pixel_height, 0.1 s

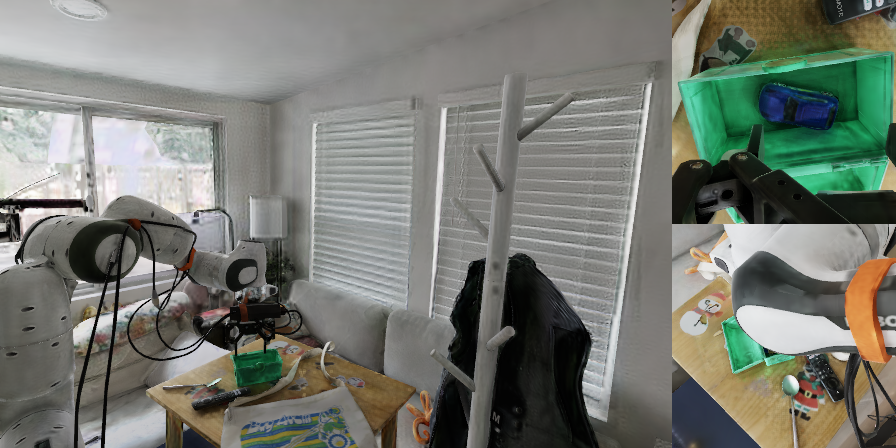R -243 539 1042, -1 100 1, -97 -1 -25, 79. Camera 618, 0 13 99, 100 -3 0

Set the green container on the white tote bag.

R238354082499488499501
